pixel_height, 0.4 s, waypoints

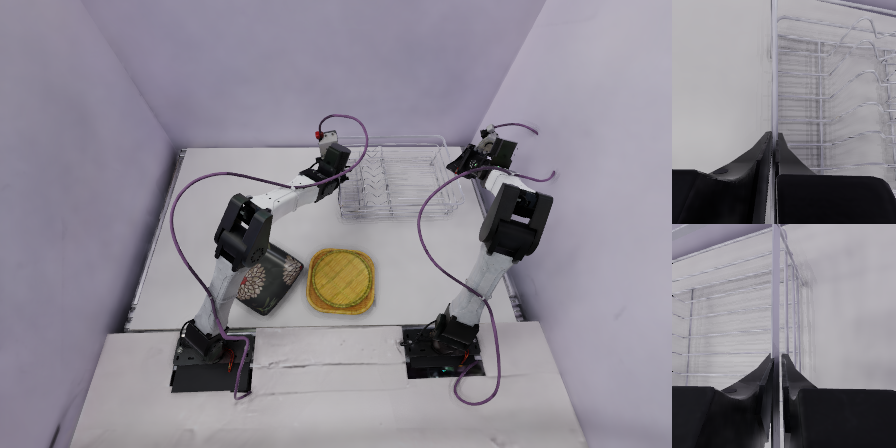R 414 741 692, -25 48 84, 90 43 2, 6. L 17 742 659, 8 50 86, 97 -24 5, 4. Camera 852, 2 85 52, 100 -2 0

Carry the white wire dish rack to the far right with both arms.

R451166111500499501530 L337172107499500500536
